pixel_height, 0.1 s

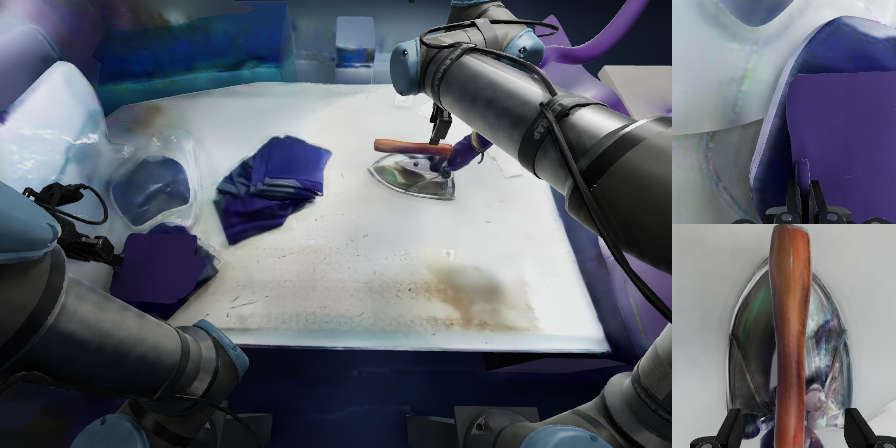R 234 581 582, 0 100 0, 15 0 99, 70. L -501 670 283, 34 94 -2, 94 -34 -2, 9. Camera 746, -1 87 49, 100 1 0

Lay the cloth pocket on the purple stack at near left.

R434131165500500500501 L114261075501499500521
